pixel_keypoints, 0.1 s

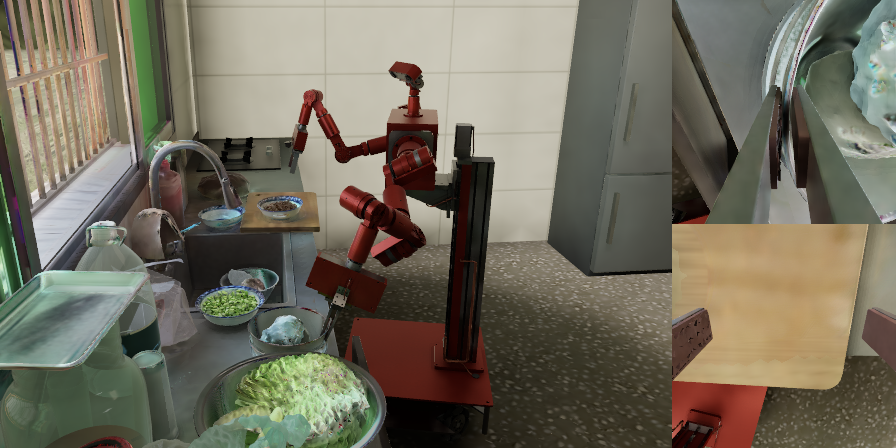R -185 -238 2480, -26 92 30, -13 -34 93, 94. L -25 247 1331, -36 90 23, -93 -38 2, 5. Base. Head 31 46. Camera 784, 0 -94 -34

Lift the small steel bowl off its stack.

L510589498486656498493660499 E500499
